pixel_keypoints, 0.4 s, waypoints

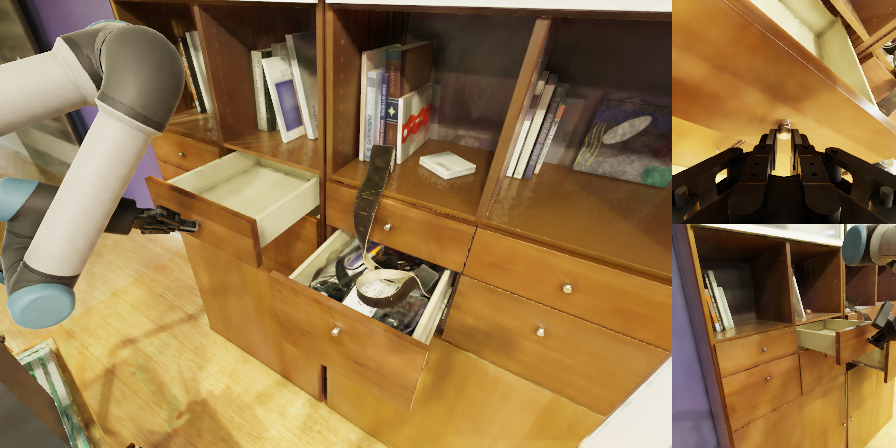R -334 5 733, 75 17 64, 66 -30 -69, 13. Camera 708, 1 -82 -57

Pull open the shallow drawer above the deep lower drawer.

R289490499348509509356499489
